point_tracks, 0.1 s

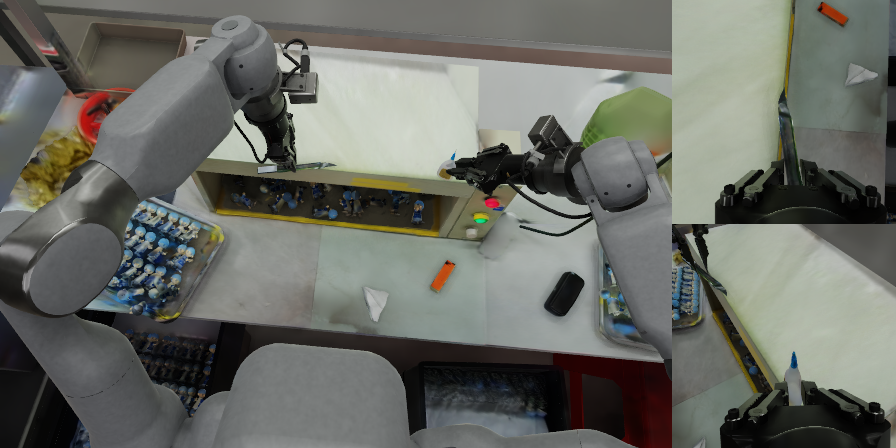R 210 -103 910, -59 -10 80, 56 -76 32, 13. L -80 -111 930, 16 39 91, -3 92 -39, 16. Camera 1124, 1 -39 -92
0: (504.9, 169.3, 0.814)
1: (444.6, 174.9, 0.905)
2: (453.2, 162.2, 0.916)
10: (276.3, 129.7, 0.821)
11: (293.1, 173.8, 0.923)
12: (294.2, 157.2, 0.937)

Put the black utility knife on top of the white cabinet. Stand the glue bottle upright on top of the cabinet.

0: (506.5, 162.5, 0.817)
1: (446.6, 168.1, 0.909)
2: (454.8, 156.2, 0.918)
10: (281.1, 122.0, 0.825)
11: (297.5, 163.0, 0.930)
12: (298.0, 153.9, 0.938)
